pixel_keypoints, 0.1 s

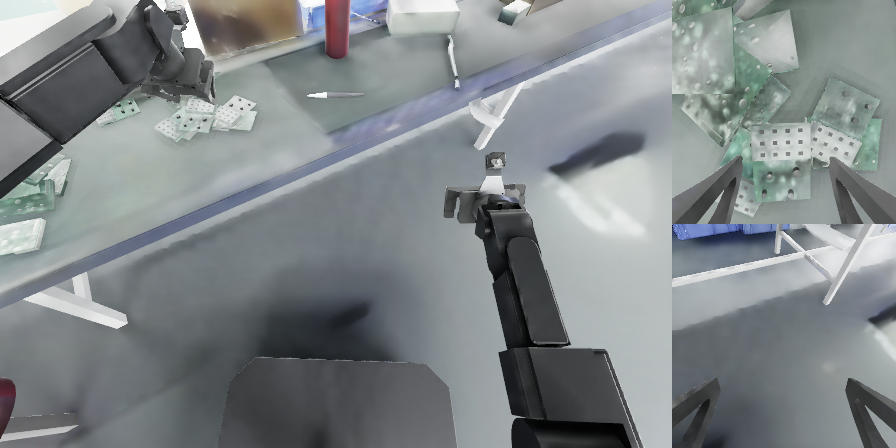R 298 -71 645, 11 -45 89, 99 -2 -14, 99. L -267 -238 563, 2 17 98, 100 7 -3, 68. Base. Camera 437, 2 -50 -87

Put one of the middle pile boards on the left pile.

R657486500611453499664449501 L322243503384315503335310502
